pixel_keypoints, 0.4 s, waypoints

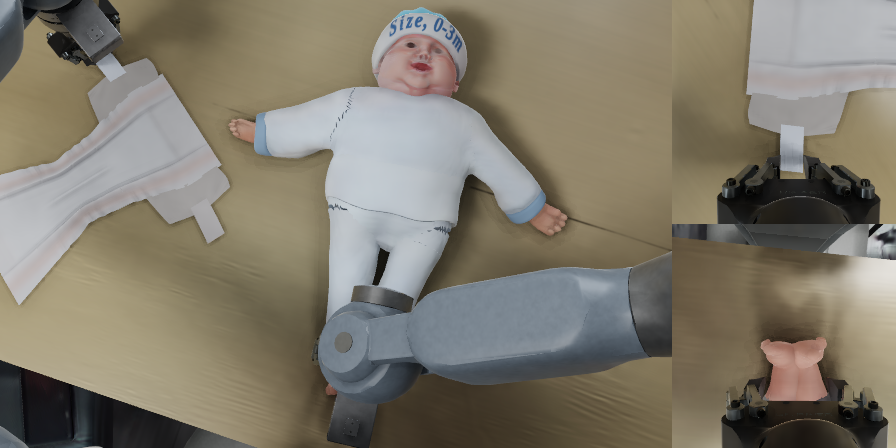R 26 173 1061, -2 18 98, -97 -22 2, 66. L -323 -232 1150, -7 13 99, -77 62 -13, 25. Camera 1090, 0 -20 -98

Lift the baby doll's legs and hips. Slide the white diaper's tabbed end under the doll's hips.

R530703499539712499515703499 L246201500258259501276238499
